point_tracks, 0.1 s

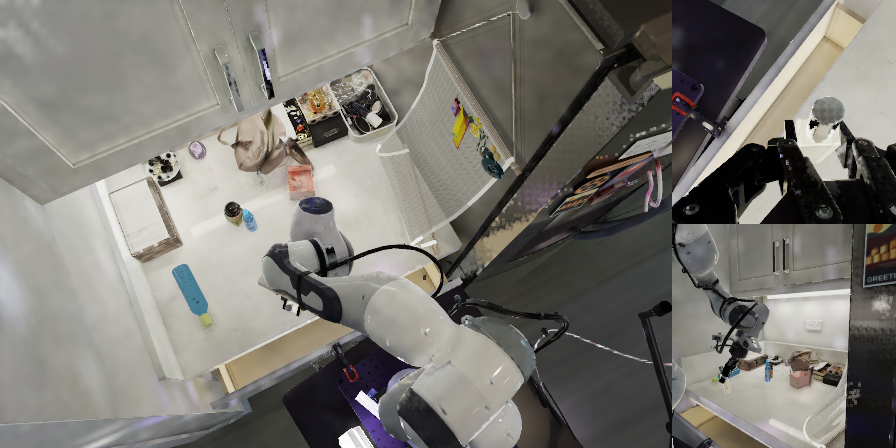R -106 206 1270, -19 71 67, -89 -41 19, 34. Camera 1379, 0 -34 -94
0: (299.9, 276.0, 1.189)
1: (302.6, 312.3, 1.265)
2: (283.5, 302.6, 1.275)

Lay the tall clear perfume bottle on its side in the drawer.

0: (274.3, 307.7, 1.163)
1: (286.6, 335.3, 1.250)
2: (278.5, 335.3, 1.252)
